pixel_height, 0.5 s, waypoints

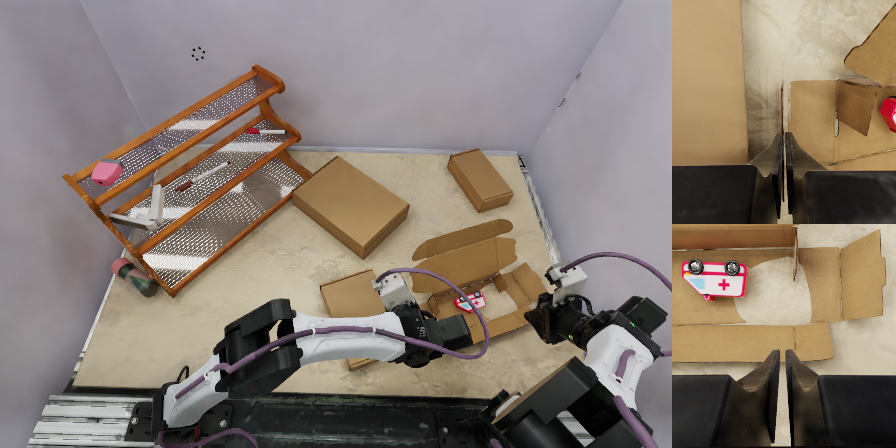R 419 771 297, -27 61 74, 94 1 33, 7. L 170 821 292, 6 74 67, 87 -37 32, 1. Camera 856, 0 83 56, 100 0 0

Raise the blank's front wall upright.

R522335060493498497493 L410324036500500501499
